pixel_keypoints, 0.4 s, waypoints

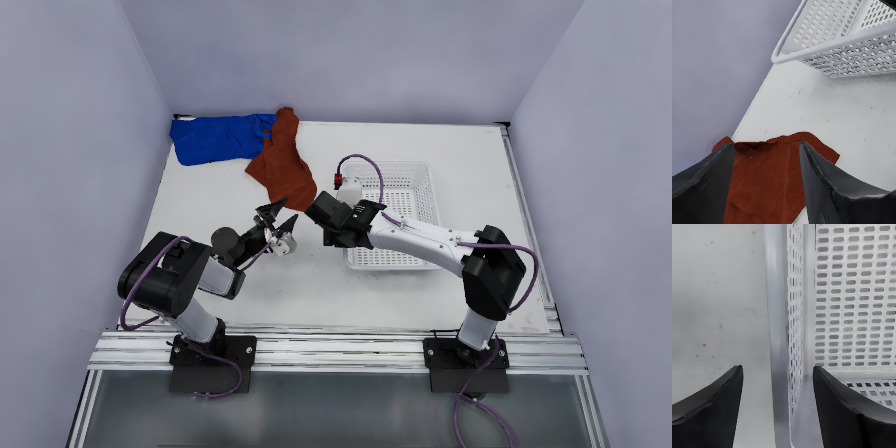R 20 28 938, -2 -14 99, 100 2 2, 51. L -115 -36 934, 77 -58 26, 45 79 41, 46. Camera 961, 2 -45 -89

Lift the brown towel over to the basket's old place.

R509493501487481496518476501 L419507511467489506460463497
